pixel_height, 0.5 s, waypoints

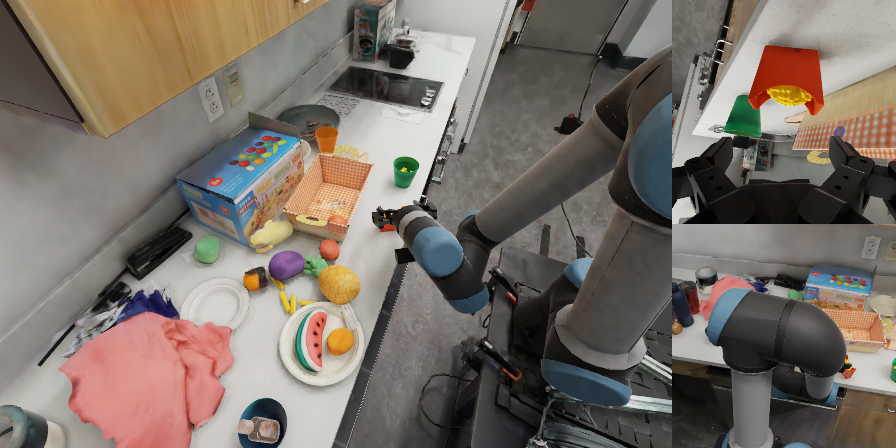R 157 572 570, -6 49 87, -99 11 -13, 85. Camera 685, 0 74 67, 100 0 0

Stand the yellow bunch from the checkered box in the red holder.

R409184227500500500501
